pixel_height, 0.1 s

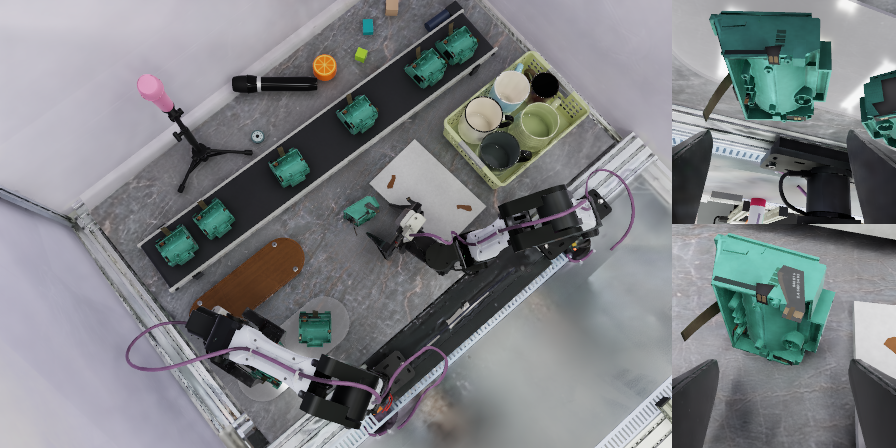R 104 1359 273, -77 16 61, 62 -2 79, 83. L -150 1317 -44, 6 99 -16, 53 10 84, 82. Camera 1402, 0 98 19, 100 0 0

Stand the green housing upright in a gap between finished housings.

R373219046499497503501 L268360085500500500501
